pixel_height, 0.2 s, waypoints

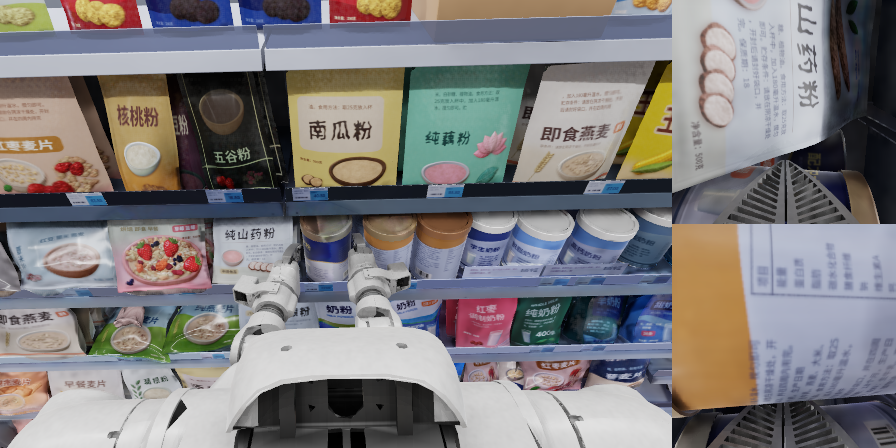R 37 684 737, -10 17 98, 2 98 -17, 0. L -116 681 700, 13 17 98, 2 -99 17, 0. Camera 795, -1 65 76, 100 2 0

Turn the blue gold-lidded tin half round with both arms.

R351233113500500501500 L301251112500501500500
